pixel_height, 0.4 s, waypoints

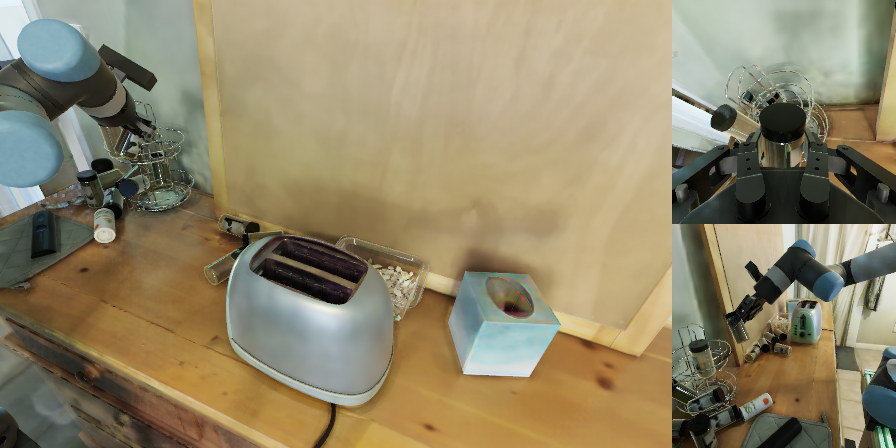R -404 280 710, -18 65 74, 88 44 -17, 40. Camera 526, 3 57 82, 100 -5 0

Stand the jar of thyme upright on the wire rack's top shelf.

R105105291522475480460
